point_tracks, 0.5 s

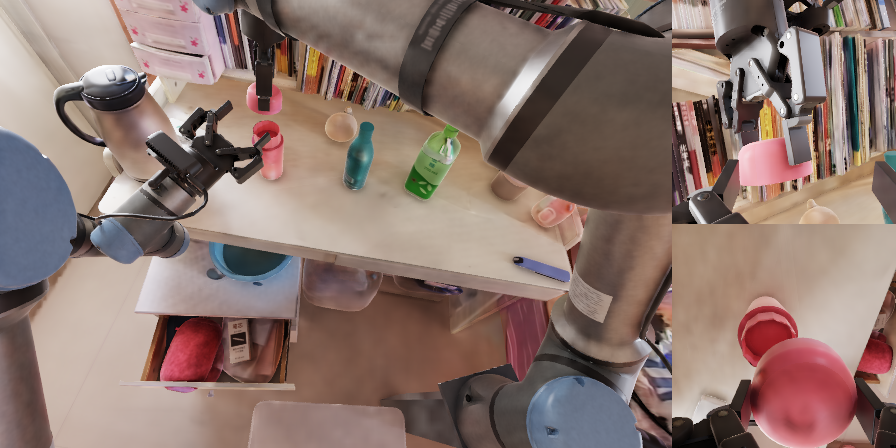R -141 -249 602, -19 59 78, 13 81 -58, 68. L -157 -193 566, 63 -74 25, 77 64 -6, 88. Camera 655, 10 -50 -86
0: (264.4, 30.3, 0.508)
1: (264.0, 84.6, 0.627)
2: (263.9, 110.1, 0.576)
10: (202.9, 164.1, 0.537)
11: (272.9, 137.3, 0.563)
12: (228.9, 101.3, 0.569)

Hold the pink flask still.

0: (253.8, 59.7, 0.555)
1: (259.8, 105.6, 0.670)
2: (262.5, 121.1, 0.647)
10: (202.8, 174.3, 0.604)
11: (265.6, 164.6, 0.672)
12: (230.1, 139.4, 0.694)
